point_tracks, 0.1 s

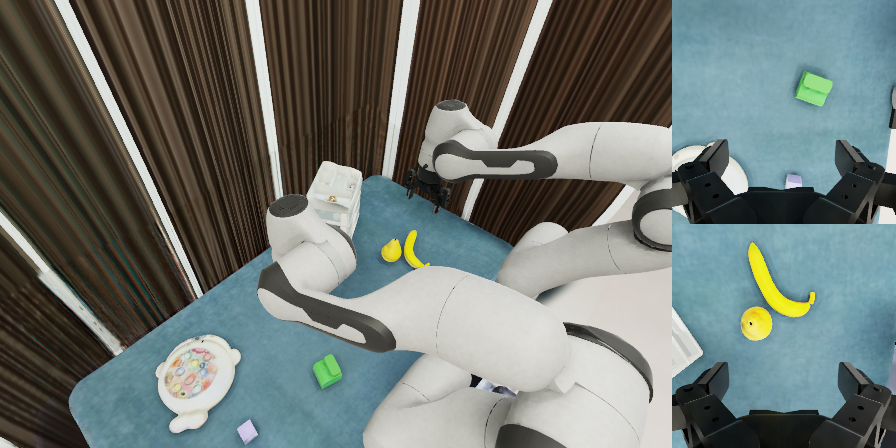R 267 -63 1101, -3 69 72, 72 52 -46, 85. L -83 196 847, 0 70 72, 72 50 -48, 85. Camera 1056, 0 -70 -72
0: (431.1, 172.9, 1.014)
1: (408.4, 195.5, 1.125)
2: (436.7, 212.2, 1.077)
10: (297.4, 276.6, 0.761)
11: (316.6, 320.3, 0.822)
12: (286.7, 293.5, 0.872)

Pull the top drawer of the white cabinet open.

0: (420.7, 174.3, 1.075)
1: (396.1, 197.0, 1.176)
2: (421.6, 214.3, 1.127)
10: (279.8, 291.1, 0.736)
11: (302.5, 333.5, 0.799)
12: (269.5, 308.0, 0.844)
